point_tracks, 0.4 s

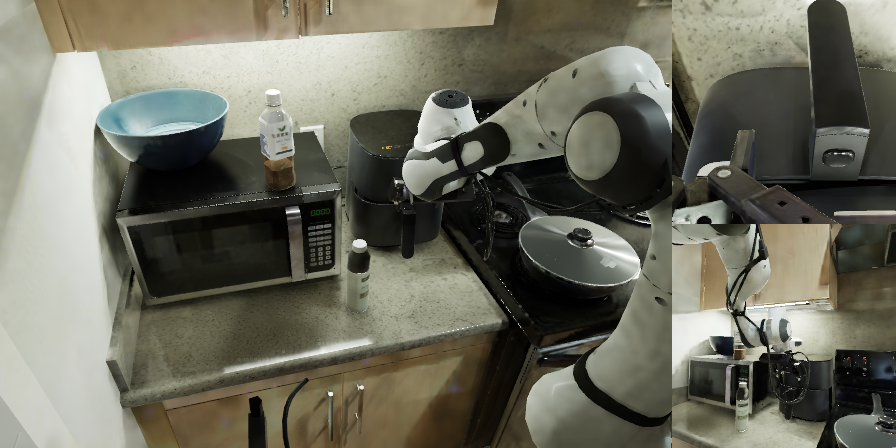R 197 -42 1118, -3 55 83, -99 7 -9, 88. Camera 770, 0 -81 -59
0: (425.6, 175.6, 1.018)
1: (437.3, 205.4, 1.123)
2: (394.5, 208.5, 1.113)

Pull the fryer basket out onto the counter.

0: (417.0, 183.9, 1.071)
1: (428.4, 211.7, 1.176)
2: (387.6, 214.4, 1.166)
